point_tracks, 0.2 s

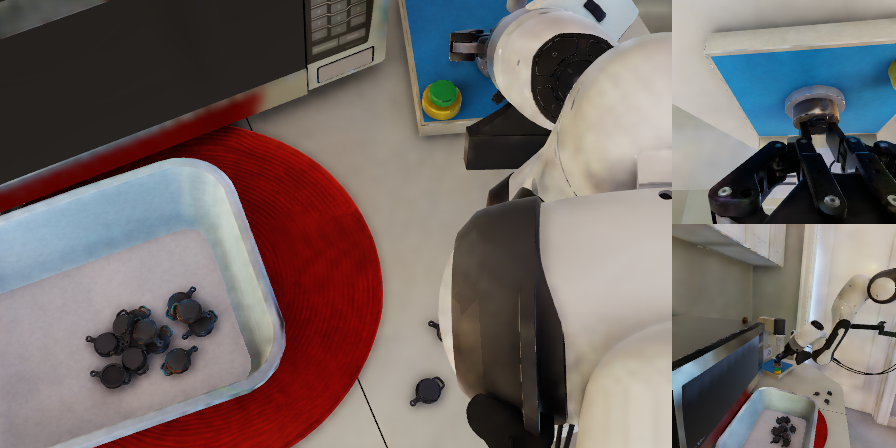R 176 -188 1113, 0 -25 97, -100 0 0, 22. Camera 954, 0 -47 -88
0: (527.6, 50.9, 0.997)
1: (528.7, 39.5, 1.113)
2: (487.5, 39.5, 1.113)

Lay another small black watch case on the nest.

0: (528.9, 48.3, 0.996)
1: (525.2, 36.8, 1.112)
2: (493.8, 36.9, 1.112)
